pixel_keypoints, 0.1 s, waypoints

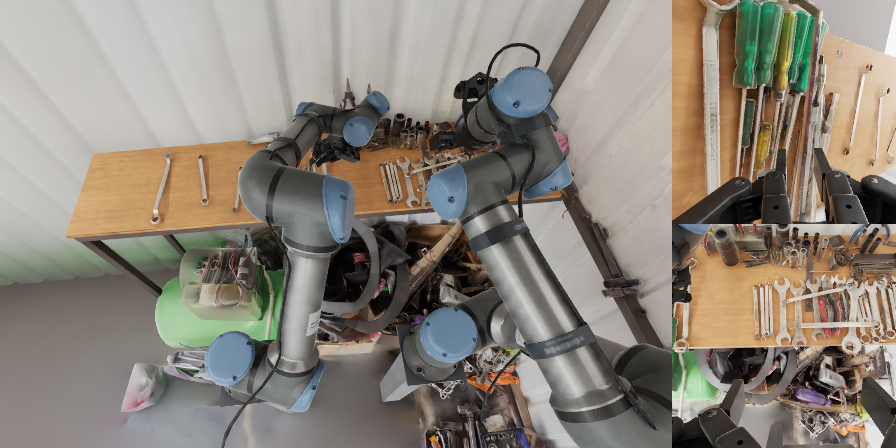R 283 -178 834, 0 6 100, 100 -9 0, 88. L -69 -211 1208, -63 45 64, -75 -14 -64, 23. Camera 1050, -2 -51 -86

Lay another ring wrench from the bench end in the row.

L522380513494406511498409499
